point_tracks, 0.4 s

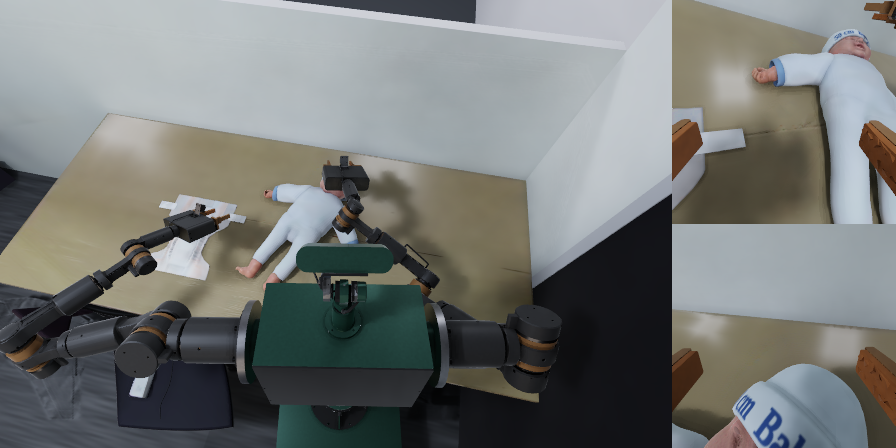R 13 -213 1238, -16 -58 80, 98 -1 19, 72. L -385 -33 1150, 63 -35 69, 78 24 -58, 72. Camera 1141, 0 -49 -87
0: (345.9, 180.0, 1.142)
1: (326.9, 163.5, 1.229)
2: (352.4, 164.0, 1.247)
10: (184.9, 227.3, 1.067)
11: (227.1, 217.3, 1.124)
12: (210.7, 211.0, 1.177)

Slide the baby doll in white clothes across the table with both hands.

0: (345.9, 180.0, 1.142)
1: (326.9, 163.5, 1.230)
2: (352.4, 164.0, 1.247)
10: (187.7, 221.0, 1.069)
11: (229.6, 215.6, 1.138)
12: (211.8, 208.7, 1.186)
